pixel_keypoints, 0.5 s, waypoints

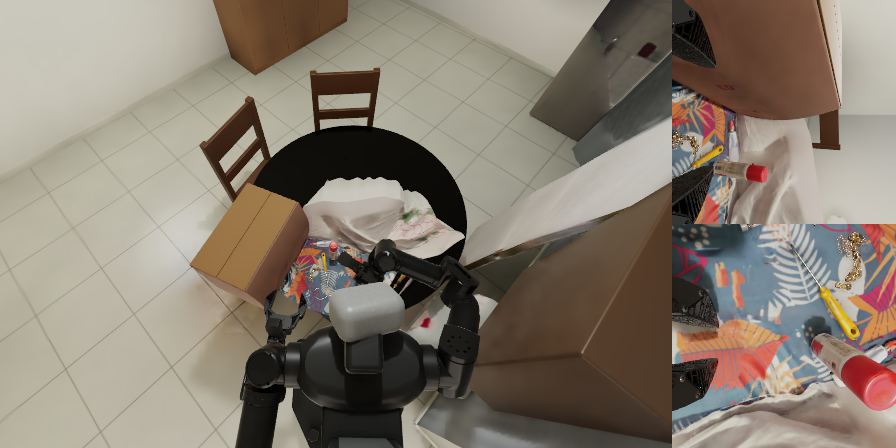R 102 209 1324, -9 11 99, 53 -83 14, 30. L -176 251 1155, 12 -74 67, 99 12 -5, 92. Camera 1340, 0 -46 -89

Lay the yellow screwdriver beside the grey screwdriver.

R507574504497573504509562504
